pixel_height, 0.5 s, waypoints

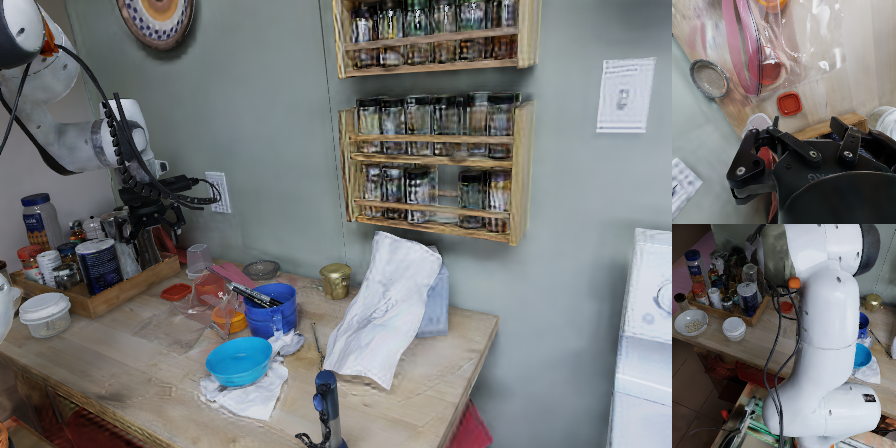R -456 398 999, 3 100 -1, -81 1 -59, 87. Camera 521, -3 34 94, 100 9 0

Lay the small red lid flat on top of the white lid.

R174273058501477503501
